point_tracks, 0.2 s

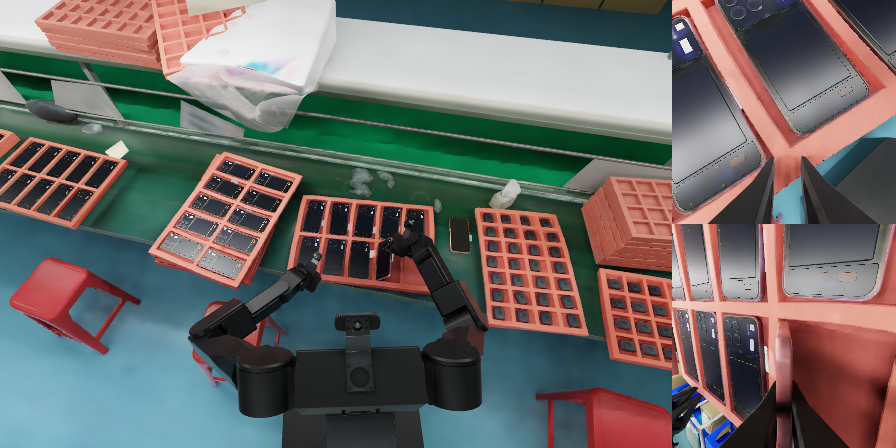R 203 97 1420, -56 20 80, 79 41 45, 8. L -76 195 1390, 37 4 93, 79 52 -34, 19. Camera 1312, -2 -54 -84
0: (410.9, 244.2, 1.323)
1: (385.7, 247.6, 1.413)
2: (391.0, 250.4, 1.426)
10: (301.5, 278.5, 1.279)
11: (320.0, 278.3, 1.383)
12: (312.2, 272.5, 1.396)

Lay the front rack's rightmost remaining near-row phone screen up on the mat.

0: (412.1, 243.4, 1.316)
1: (387.5, 247.2, 1.408)
2: (391.3, 249.2, 1.417)
10: (302.5, 280.8, 1.284)
11: (320.8, 281.1, 1.389)
12: (312.8, 275.3, 1.402)
